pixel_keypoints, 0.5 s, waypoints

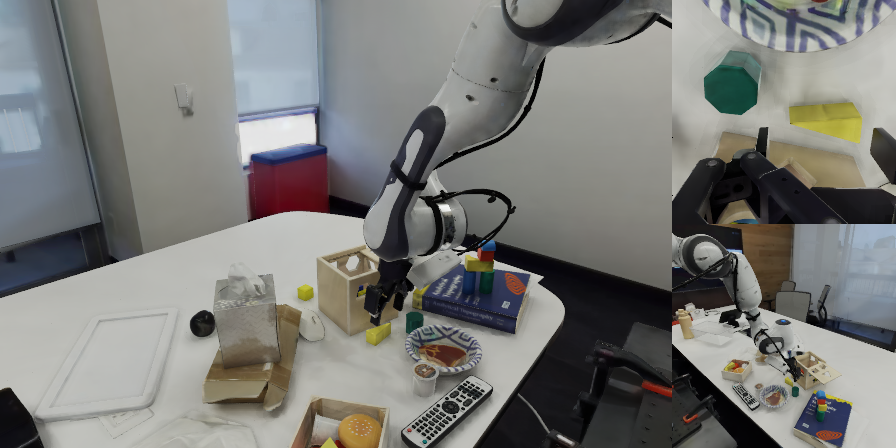R 109 196 976, -9 88 46, -70 27 -66, 75. Camera 599, -2 -93 -36

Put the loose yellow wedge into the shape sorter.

R552566502561626497534654493
